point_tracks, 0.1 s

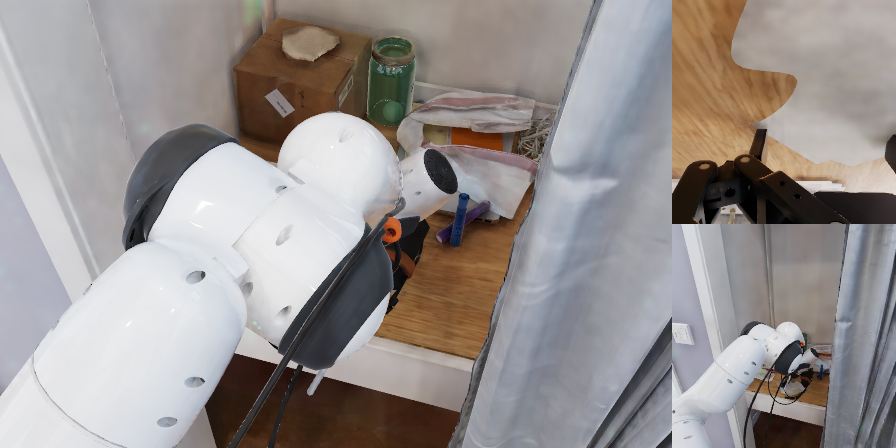R -41 56 1133, -53 37 76, -40 68 -61, 85. Camera 877, 0 -68 -74
0: (350.8, 231.0, 1.042)
1: (325.2, 235.2, 1.166)
2: (299.6, 278.1, 1.101)

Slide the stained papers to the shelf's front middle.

0: (354.0, 233.7, 1.034)
1: (326.7, 238.9, 1.157)
2: (302.0, 281.9, 1.091)
